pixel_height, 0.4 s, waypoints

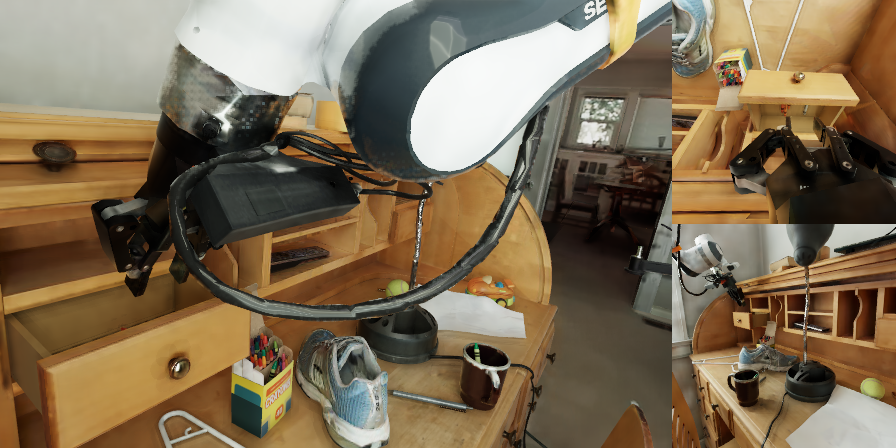R -154 155 351, -39 87 29, -59 0 -81, 36. Camera 436, 2 25 97, 100 -9 0

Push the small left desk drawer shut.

R162274282500501500500
